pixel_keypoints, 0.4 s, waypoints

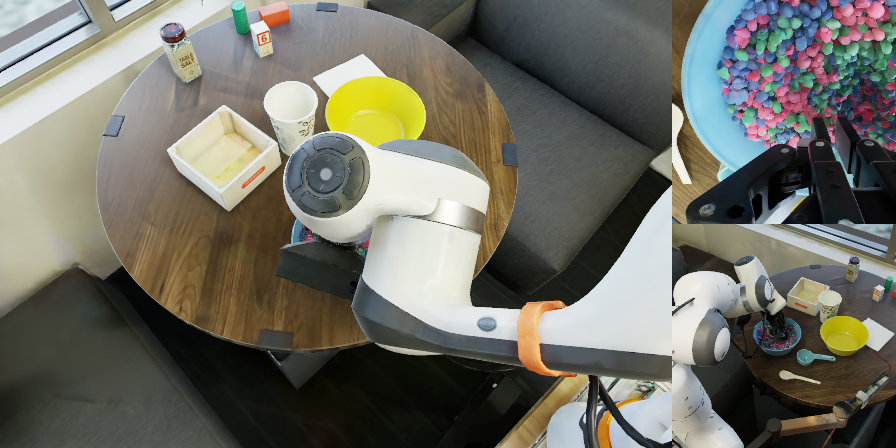R 33 3 682, 12 13 98, -94 -30 15, 13. Camera 666, 0 -46 -89

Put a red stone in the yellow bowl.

R515492519532513515510503516
